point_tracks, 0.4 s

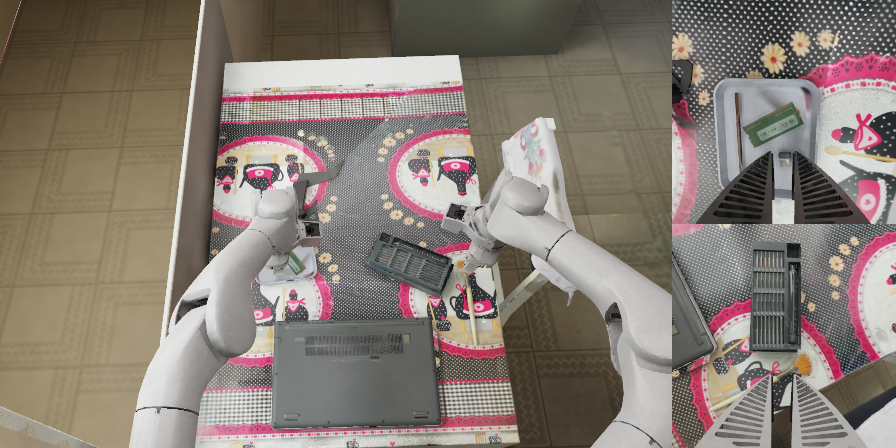R 292 86 1302, -3 40 92, 41 -83 37, 21. L -140 99 1416, -8 40 91, 15 91 -38, 22. Camera 1309, -2 -49 -87
0: (482.9, 242.9, 1.192)
1: (465.5, 271.0, 1.294)
2: (471.7, 254.9, 1.310)
10: (277.0, 247.3, 1.306)
11: (278.4, 273.8, 1.408)
12: (276.4, 257.4, 1.424)

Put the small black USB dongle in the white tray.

0: (482.8, 243.0, 1.192)
1: (465.4, 270.9, 1.294)
2: (471.6, 255.0, 1.310)
10: (280.3, 241.2, 1.280)
11: (281.5, 268.7, 1.382)
12: (279.4, 252.1, 1.398)
